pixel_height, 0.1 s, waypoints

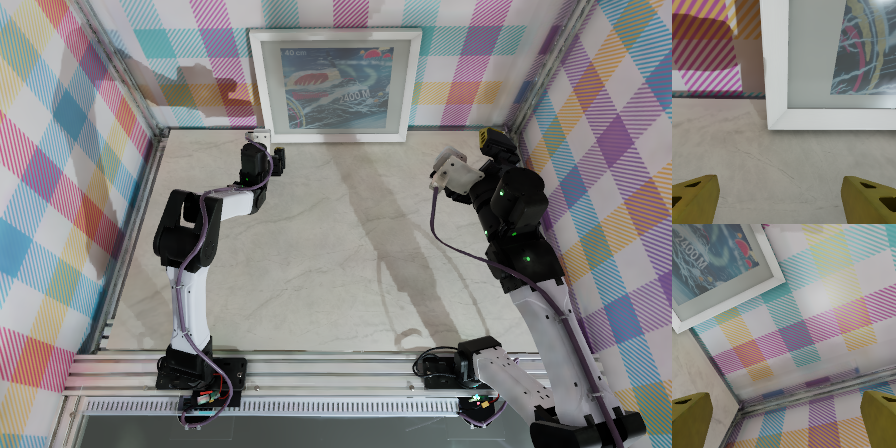R 243 555 472, -9 12 99, 41 -90 15, 74. L -209 853 732, -2 36 93, 100 2 1, 63. Camera 951, -1 87 50, 100 1 0

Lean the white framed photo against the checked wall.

R470151395500500499500 L264146116506500498501
